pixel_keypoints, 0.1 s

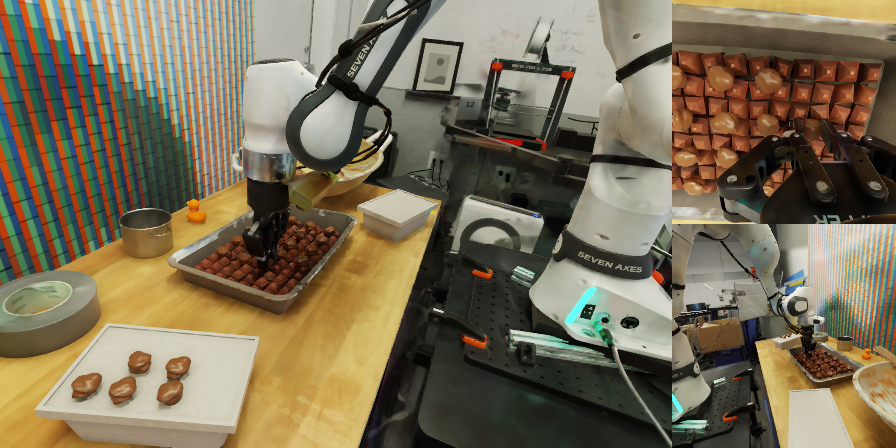R -129 68 692, -11 89 44, -30 39 -87, 23. Camera 417, 11 -89 -44

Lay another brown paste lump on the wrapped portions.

R435467499438548496428561503
